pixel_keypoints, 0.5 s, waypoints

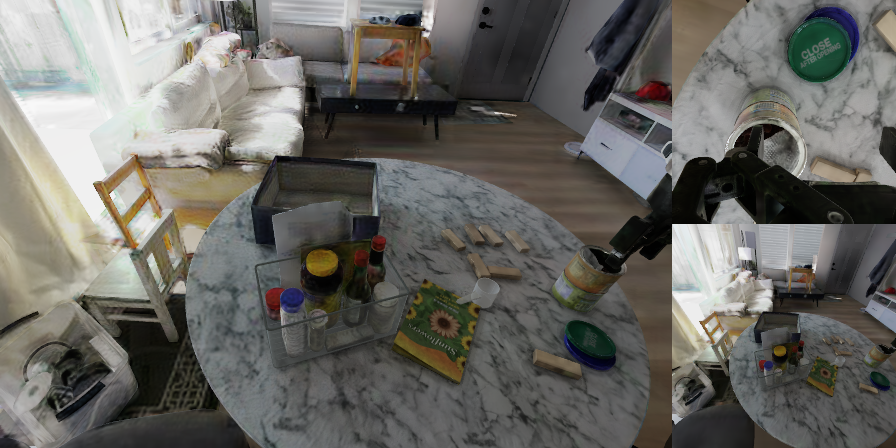R 524 67 584, -7 79 61, -94 15 -30, 87. Camera 566, 5 -78 -62

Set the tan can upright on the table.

R836469561812539552773554559
